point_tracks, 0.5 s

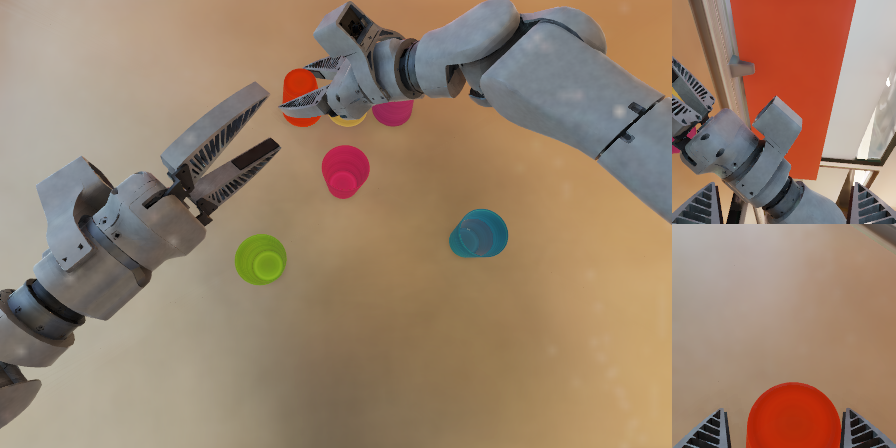R -62 -225 625, -65 -16 74, 46 -86 22, 73. L -80 -104 394, 68 -69 26, 3 -33 -95, 85. Camera 626, 4 -23 -97
0: (347.1, 80.9, 0.535)
1: (285.7, 111.9, 0.614)
2: (312.3, 69.1, 0.635)
10: (171.6, 202.2, 0.363)
11: (252.1, 93.7, 0.345)
12: (267.9, 151.4, 0.444)

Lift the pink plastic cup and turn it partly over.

0: (378.6, 88.1, 0.454)
1: (303.4, 113.4, 0.536)
2: (341.1, 68.3, 0.555)
10: (171.6, 202.3, 0.363)
11: (252.3, 93.9, 0.345)
12: (268.0, 151.3, 0.444)
